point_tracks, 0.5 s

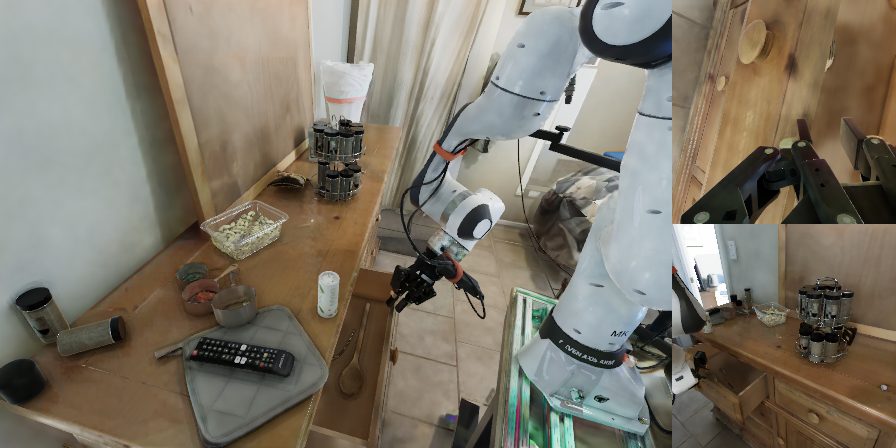R 150 202 819, -61 77 19, -76 -51 -40, 28. Camera 515, 5 -84 -54
0: (427.4, 269.1, 0.796)
1: (402.1, 308.3, 0.828)
2: (389.0, 300.5, 0.809)

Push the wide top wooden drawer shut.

0: (442.3, 268.6, 0.825)
1: (413.1, 303.6, 0.859)
2: (406.2, 300.6, 0.823)
